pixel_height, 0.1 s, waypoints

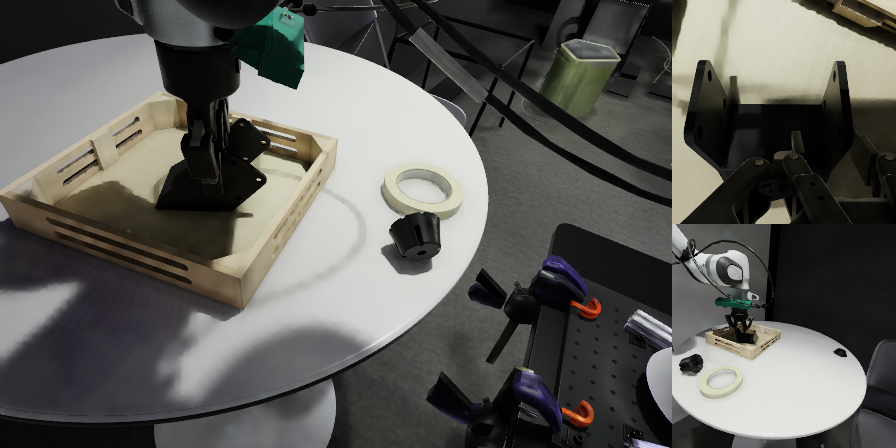R -119 311 402, 0 100 0, 6 0 -100, 40. Camera 366, 6 68 73, 100 -9 0

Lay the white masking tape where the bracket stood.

R220142105500500500500
